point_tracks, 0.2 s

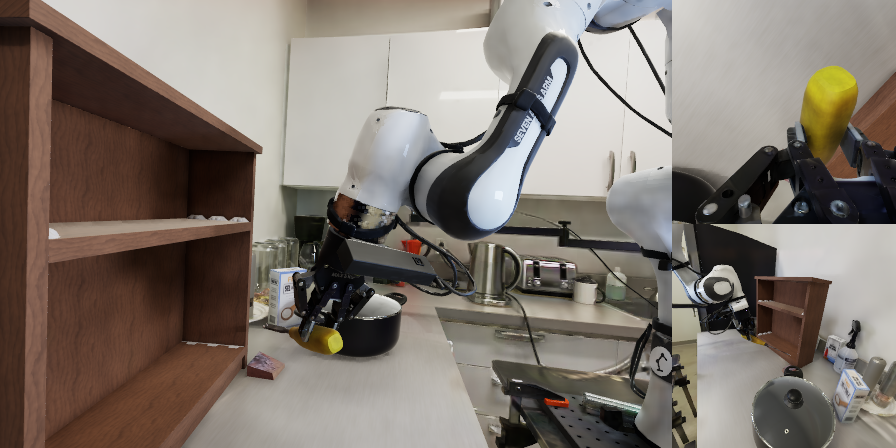R -29 165 494, -32 92 20, -85 -19 -49, 35. Camera 354, 5 -100 -4
0: (342.7, 261.3, 0.470)
1: (332.2, 332.7, 0.508)
2: (300.7, 331.7, 0.481)

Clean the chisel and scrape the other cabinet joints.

0: (366.6, 237.6, 0.505)
1: (350.9, 309.7, 0.522)
2: (341.7, 310.1, 0.509)
